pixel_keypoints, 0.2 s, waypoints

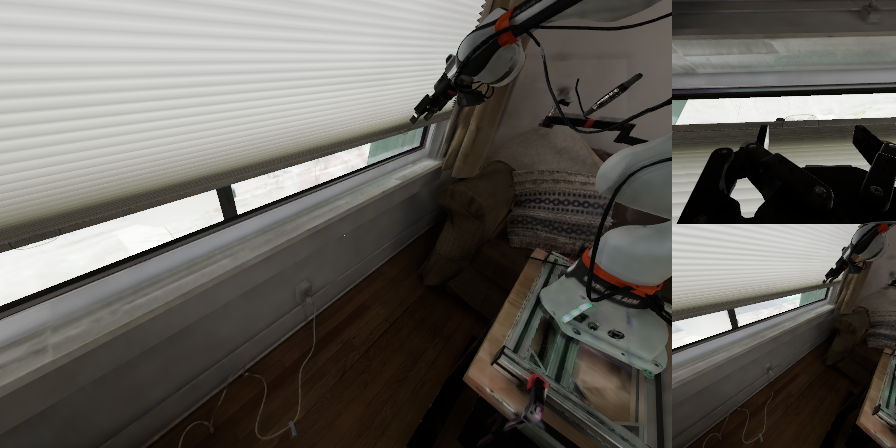R 300 -375 884, -41 46 79, -74 35 -58, 88. Camera 813, 6 -80 -60

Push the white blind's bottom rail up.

R608300493591343494576348494
